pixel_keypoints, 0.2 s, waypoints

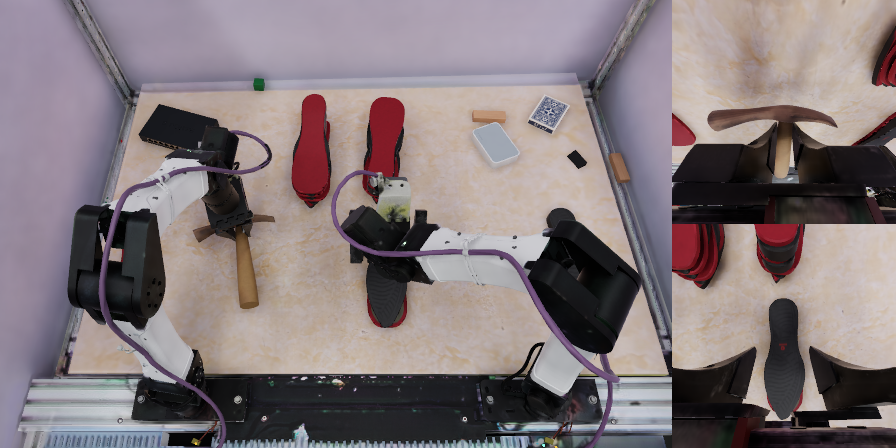R 96 39 994, 3 -29 96, 100 0 -3, 86. L -193 15 1026, 6 29 95, 96 -29 2, 23. Camera 956, -3 -49 -87

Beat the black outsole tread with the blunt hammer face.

R553564500521529500577530500 L388486497409513496400517496
